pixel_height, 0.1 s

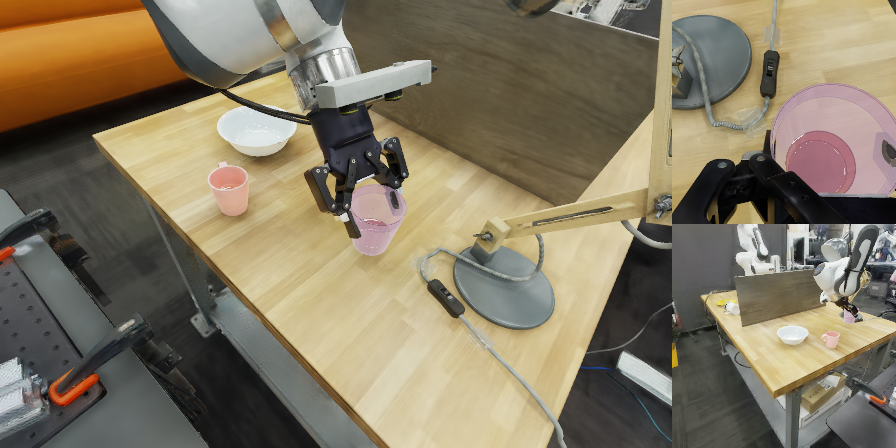R 81 331 311, 41 71 -57, -83 3 -56, 72. Camera 421, 5 74 68, 100 -7 0

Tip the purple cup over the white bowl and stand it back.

R374217103497500502460
